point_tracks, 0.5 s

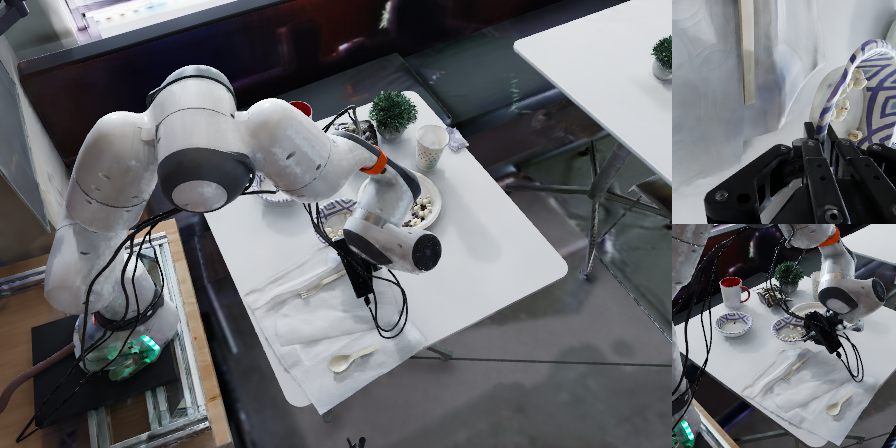R 50 46 1260, -33 -2 94, -38 -91 -15, 11. Camera 1115, 0 -58 -82
0: (376.4, 245.8, 1.147)
1: (358.8, 248.7, 1.262)
2: (354.0, 237.2, 1.258)

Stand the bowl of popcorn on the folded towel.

0: (384.7, 275.0, 1.104)
1: (362.2, 277.3, 1.216)
2: (356.1, 266.0, 1.210)
